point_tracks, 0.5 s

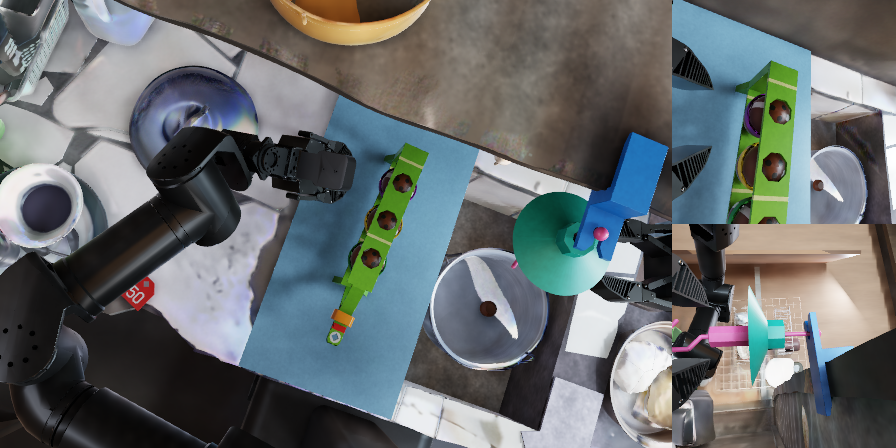R 294 37 699, -94 -14 -32, 8 -98 19, 42. L 8 -82 1021, 54 5 84, -20 98 7, 47. Camera 1380, 12 -13 -98
0: (677.2, 268.7, 0.738)
1: (596.6, 284.0, 0.693)
2: (596.6, 230.0, 0.705)
10: (297.6, 165.0, 0.921)
11: (336.8, 194.4, 1.024)
12: (345.0, 154.4, 1.019)

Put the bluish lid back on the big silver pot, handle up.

0: (677.3, 268.6, 0.738)
1: (596.7, 284.1, 0.693)
2: (596.7, 229.8, 0.705)
10: (227.1, 124.6, 0.955)
11: (277.2, 134.6, 1.060)
12: (259.6, 98.9, 1.058)
